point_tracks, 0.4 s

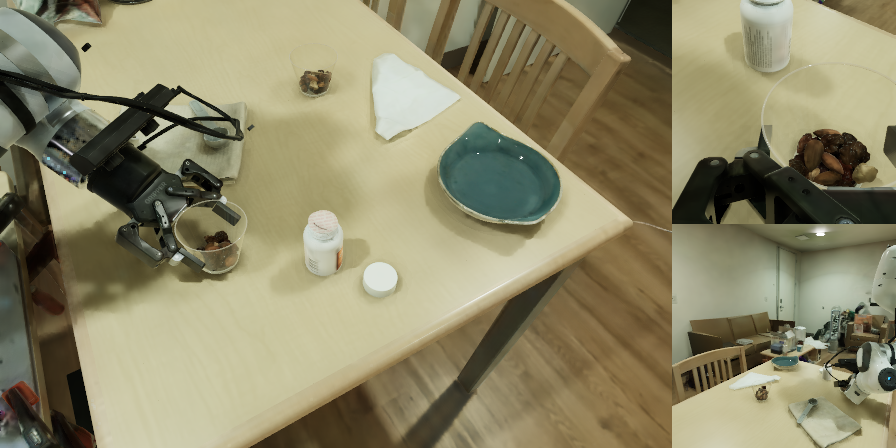R -152 25 577, 78 59 20, -38 70 -61, 81. Camera 506, 1 -62 -78
0: (140.2, 187.3, 0.552)
1: (239.5, 216.8, 0.607)
2: (198.1, 273.0, 0.546)

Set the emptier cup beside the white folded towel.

0: (147.9, 194.7, 0.563)
1: (247.0, 218.8, 0.619)
2: (204.9, 279.8, 0.556)
